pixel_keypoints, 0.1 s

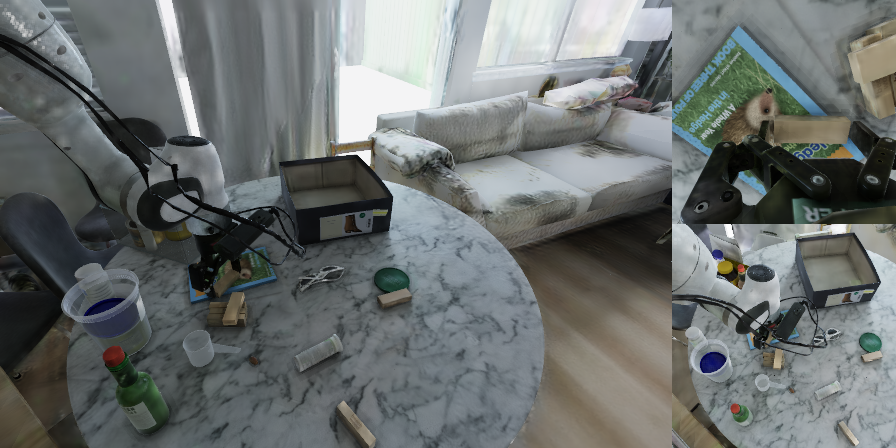R -256 137 770, -1 82 57, -39 52 -76, 88. Camera 570, 1 -82 -57

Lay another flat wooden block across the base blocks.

R380527502403567499375610506
